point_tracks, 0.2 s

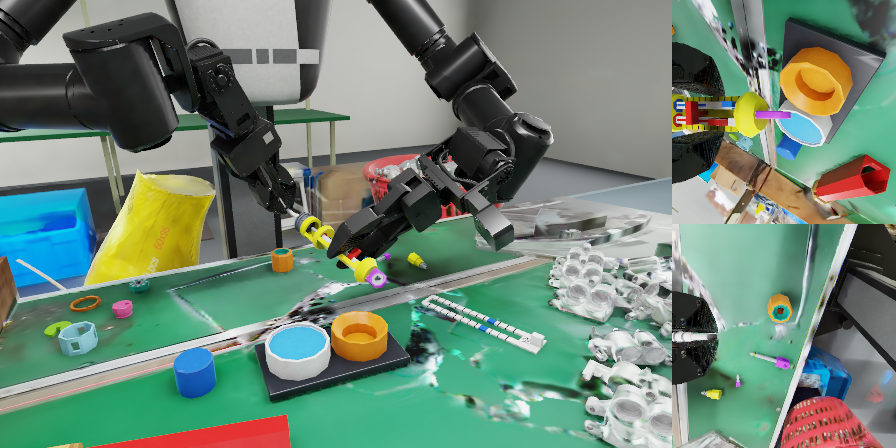R -85 -29 682, 31 61 73, 70 -67 27, 5. L 4 49 597, -80 60 2, -37 -47 -80, 33. Camera 366, -2 -94 -34
0: (252.4, 153.6, 0.595)
1: (279.6, 211.7, 0.679)
2: (290.6, 201.8, 0.686)
10: (405.0, 208.2, 0.595)
11: (332.0, 249.8, 0.576)
12: (345.1, 264.4, 0.618)

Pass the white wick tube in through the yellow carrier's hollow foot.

0: (253.3, 154.3, 0.594)
1: (281.8, 211.5, 0.678)
2: (290.6, 203.6, 0.683)
10: (405.0, 208.3, 0.595)
11: (334.1, 252.2, 0.583)
12: (343.2, 262.3, 0.612)
